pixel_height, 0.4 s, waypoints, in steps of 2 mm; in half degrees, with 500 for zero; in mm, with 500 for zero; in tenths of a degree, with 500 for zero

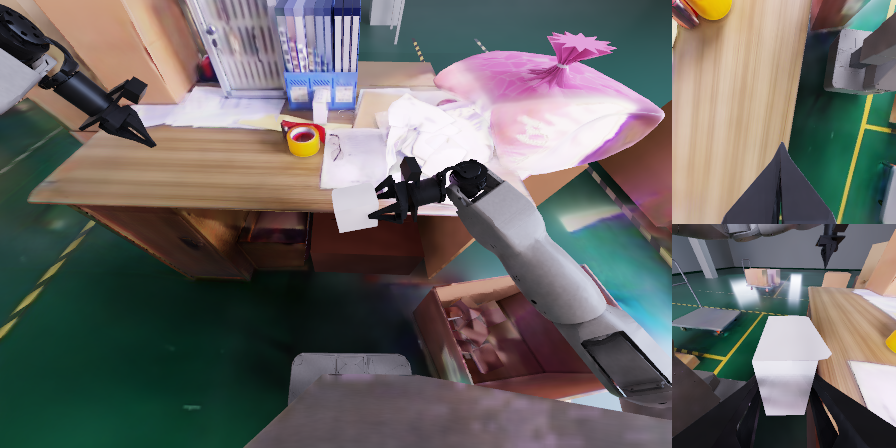R 80 395 301, -96 26 -12, -13 -2 99, 48. L -440 319 431, 34 94 3, 11 0 -99, 0. Base. Camera 1325, 0 84 54, 100 0 0

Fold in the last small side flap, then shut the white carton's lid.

R394217456502500493496 L149143503500500500500 B500500500
